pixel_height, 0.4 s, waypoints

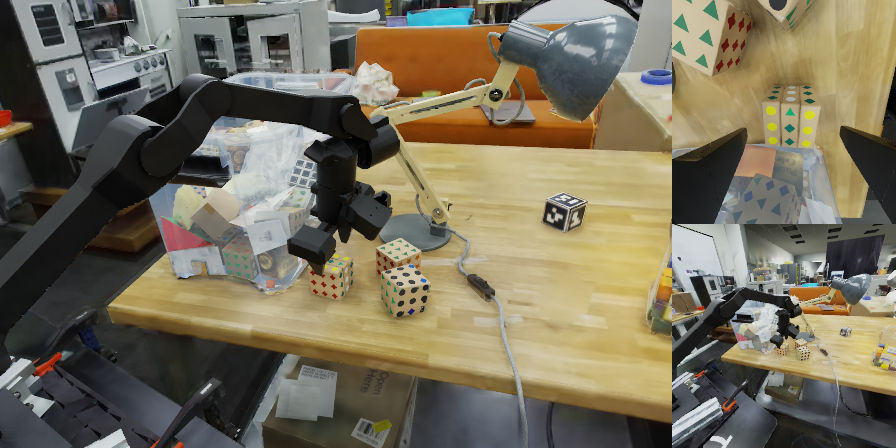R -30 405 633, -10 98 17, -46 10 -88, 86. Camera 486, -3 49 87, 100 6 0

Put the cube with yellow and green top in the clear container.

R331270041502502501499
